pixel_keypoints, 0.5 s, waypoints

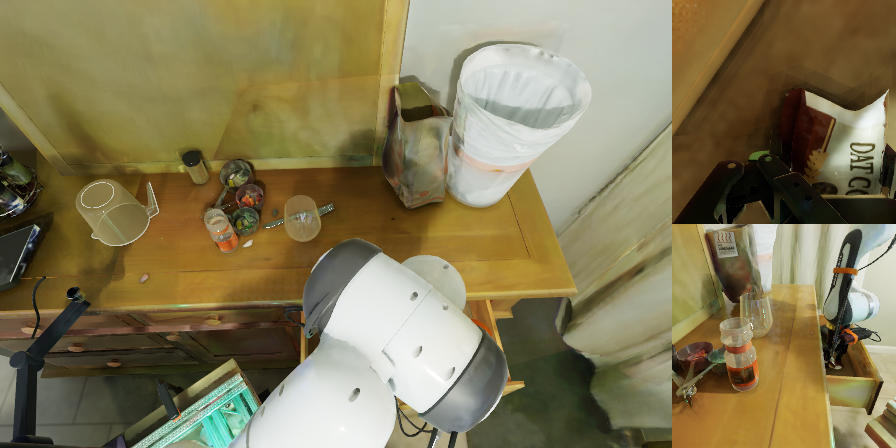R 108 362 1014, -14 52 84, -62 -71 34, 62. Camera 820, -1 -52 -85

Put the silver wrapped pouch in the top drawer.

R551687499551724498529682501
